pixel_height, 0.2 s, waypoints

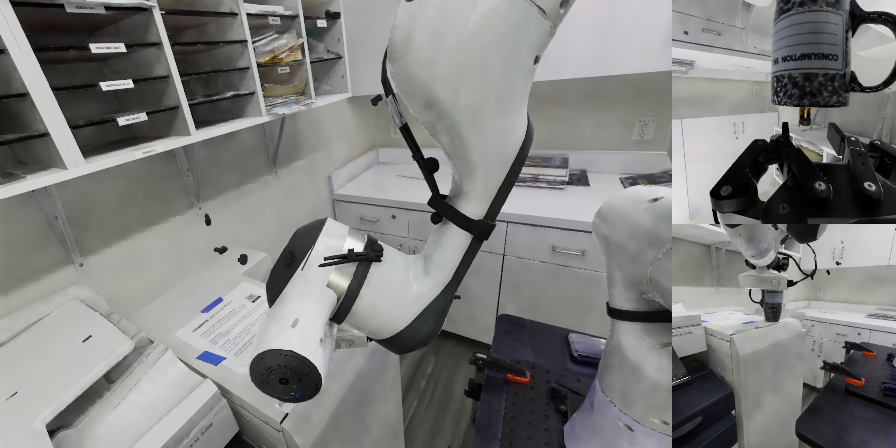R -69 328 536, 4 22 97, -100 0 4, 50. Camera 518, -6 45 89, 99 12 0

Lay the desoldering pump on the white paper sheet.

R322252190500500500501
